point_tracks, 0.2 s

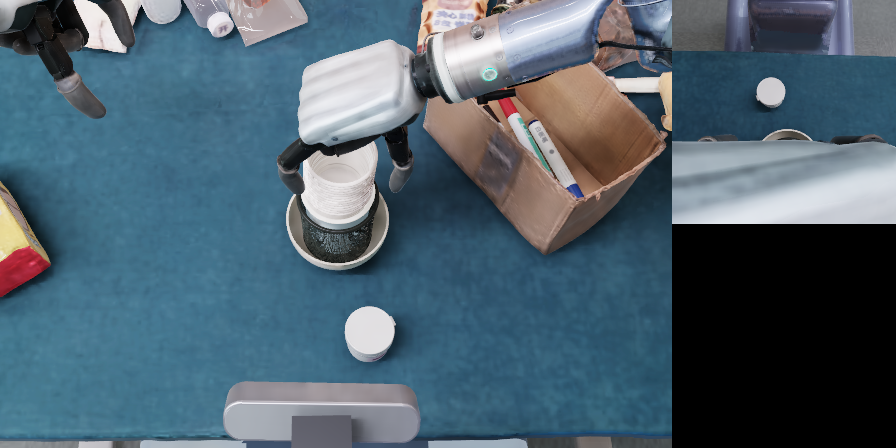R 11 -40 727, 0 78 63, -100 3 -3, 80, tips -18 81 132, -31 150 144, -34 76 91, -46 75 79, -60 76 58. L -206 -138 697, 62 54 57, 10 -78 62, 85, tips 6 77 133, 18 154 138, 25 79 87, 42 76 78, 55 79 64. Camera 859, 1 -42 -91
0: (348.8, 67.3, 0.651)
1: (400.6, 180.9, 0.728)
2: (295.0, 183.4, 0.726)
3: (-0.018, 0.081, 0.132)
4: (-0.031, 0.150, 0.144)
5: (-0.034, 0.076, 0.091)
6: (-0.046, 0.075, 0.079)
7: (-0.060, 0.076, 0.058)
10: (-6.8, -23.6, 0.628)
11: (124.9, 35.4, 0.730)
12: (91.6, 111.8, 0.664)
13: (0.006, 0.077, 0.133)
14: (0.018, 0.154, 0.138)
15: (0.025, 0.079, 0.087)
16: (0.042, 0.076, 0.078)
17: (0.055, 0.079, 0.064)

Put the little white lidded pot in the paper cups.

0: (359.3, 104.4, 0.642)
1: (408.2, 211.3, 0.724)
2: (304.2, 212.4, 0.722)
10: (-6.7, -23.6, 0.628)
11: (125.9, 33.3, 0.732)
12: (90.7, 114.2, 0.662)
13: (0.006, 0.078, 0.132)
